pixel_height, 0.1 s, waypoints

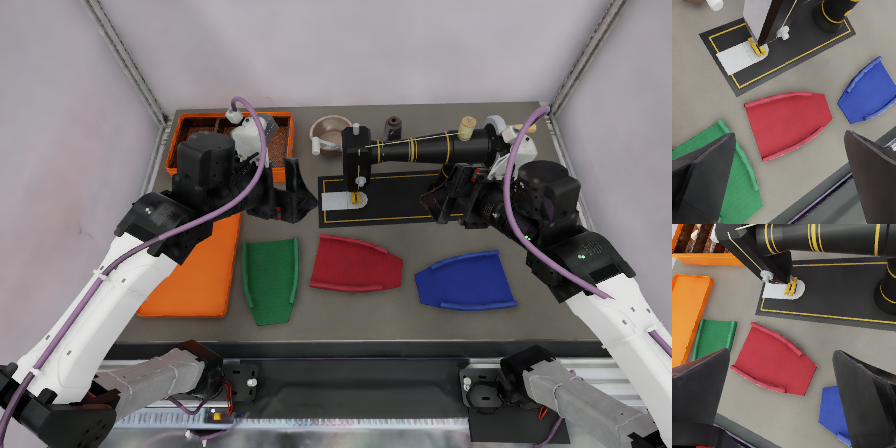R 174 583 376, -43 41 80, 87 42 25, 87. L -100 568 379, 56 52 64, 83 -34 -45, 90. Camera 858, -3 87 49, 100 4 0

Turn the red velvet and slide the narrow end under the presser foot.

R416217229497471477485 L297196251507534504483
